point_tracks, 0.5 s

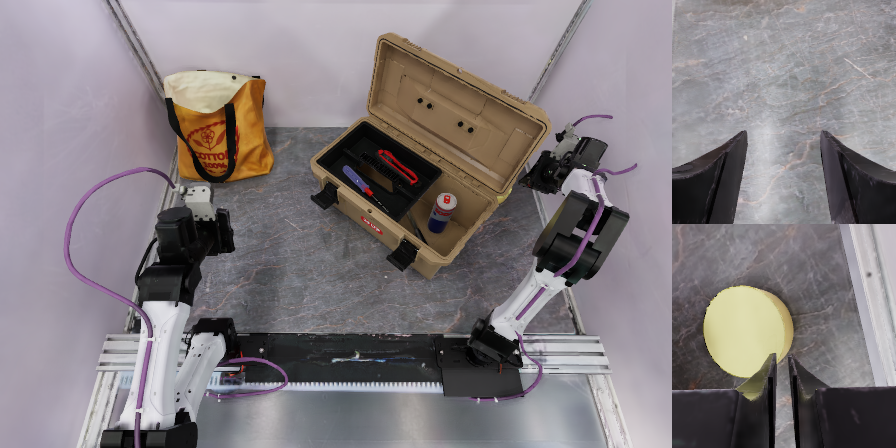R 532 -123 1036, -4 -29 96, 93 34 14, 9. L -274 15 849, 1 -47 88, 100 -1 -2, 56. Camera 954, -3 -49 -87
0: (551.5, 188.6, 0.921)
1: (521.3, 178.3, 1.034)
2: (530.3, 182.1, 1.038)
10: (198.9, 259.3, 0.743)
11: (233.0, 230.3, 0.848)
12: (200.1, 230.7, 0.850)

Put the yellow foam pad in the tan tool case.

0: (525.7, 187.6, 0.934)
1: (498.0, 177.8, 1.047)
2: (506.5, 182.0, 1.052)
10: (198.7, 259.3, 0.743)
11: (233.1, 230.3, 0.848)
12: (200.0, 230.6, 0.850)
